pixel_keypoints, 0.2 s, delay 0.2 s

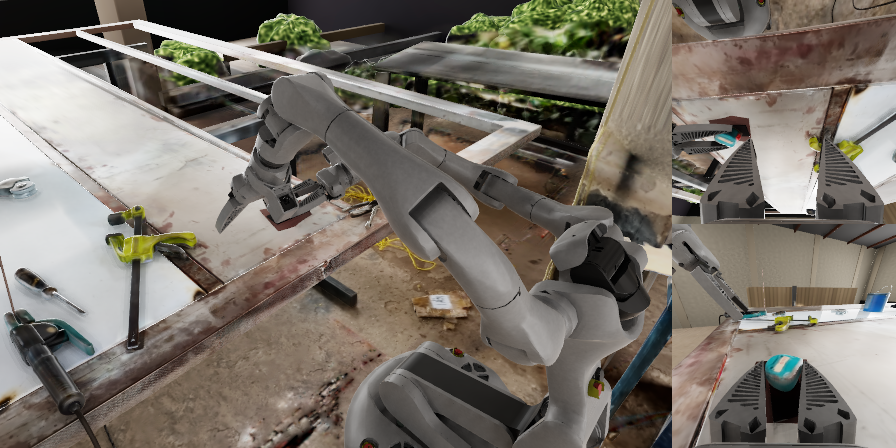R -131 -47 1190, -85 50 -19, -46 -49 74, 65. L -205 -15 1005, -37 45 81, -75 37 -55, 118. Camera 641, 0 -84 -55

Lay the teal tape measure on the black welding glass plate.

R489443501456483508448467493 L422450500381508498436474502
